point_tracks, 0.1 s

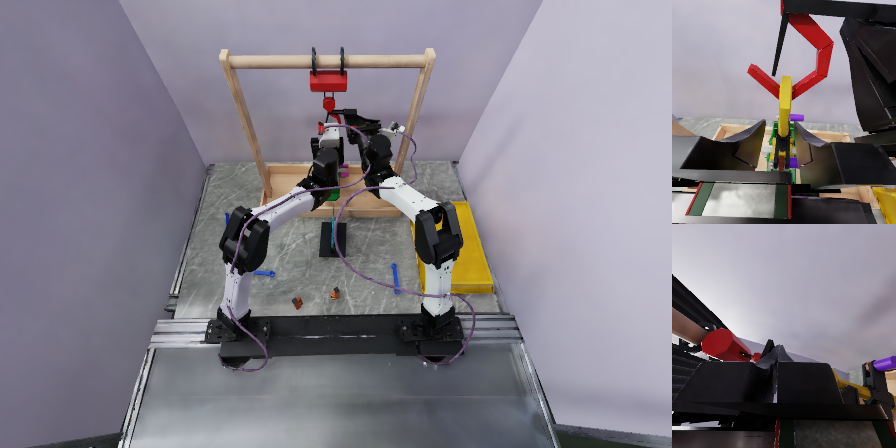R 37 -344 868, -19 -95 24, -5 25 97, 0. L -27 -267 947, -3 -86 50, 100 -4 0, 47. Camera 968, 0 -53 -85
0: (355.9, 147.4, 0.839)
1: (348.3, 110.9, 0.858)
2: (347.7, 115.0, 0.878)
10: (328.5, 172.5, 0.887)
11: (337.8, 144.7, 0.947)
12: (318.0, 145.5, 0.948)

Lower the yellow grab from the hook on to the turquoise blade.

0: (358.1, 144.2, 0.815)
1: (350.3, 105.8, 0.829)
2: (349.6, 109.9, 0.848)
10: (329.8, 172.1, 0.909)
11: (339.5, 145.9, 0.972)
12: (320.0, 146.1, 0.972)
